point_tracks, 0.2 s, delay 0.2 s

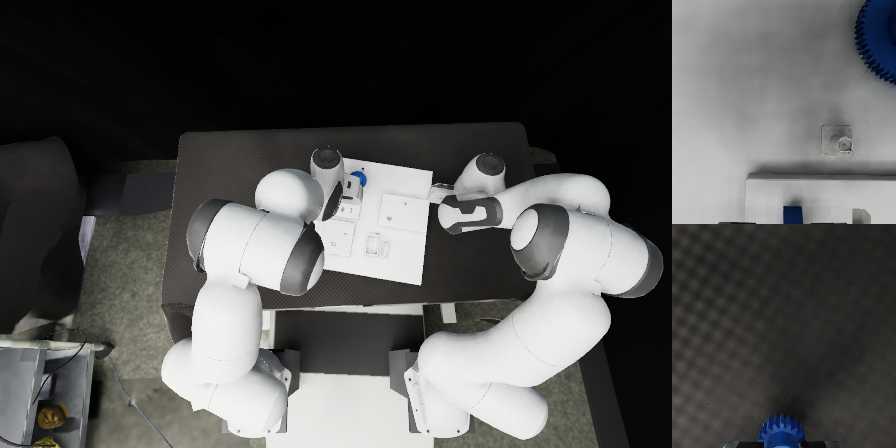R 377 -55 1217, 0 32 95, 99 16 -6, 14. L -19 -73 1213, 1 31 95, 99 15 -6, 22. Camera 1173, 0 -32 -95
0: (468.7, 191.0, 1.104)
1: (451.0, 205.6, 1.218)
2: (462.0, 207.3, 1.216)
10: (328.8, 184.9, 1.100)
11: (336.6, 201.6, 1.212)
12: (323.3, 199.6, 1.215)

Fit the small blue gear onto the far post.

0: (459.2, 180.8, 1.075)
1: (444.2, 197.0, 1.189)
2: (450.8, 198.1, 1.188)
10: (303.3, 175.8, 1.082)
11: (313.5, 192.8, 1.195)
12: (299.9, 193.5, 1.195)
